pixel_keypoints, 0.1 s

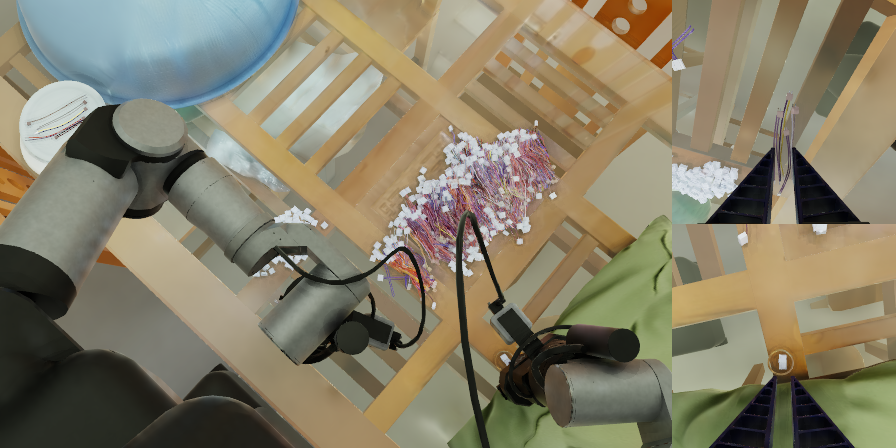R 279 212 923, -12 6 99, 81 -58 13, 16. L -33 149 940, 0 23 97, -32 92 -22, 19. Camera 996, 0 -23 -97

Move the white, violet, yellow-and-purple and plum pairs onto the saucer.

R707716493660704493680681494 L468603493470626496474608492
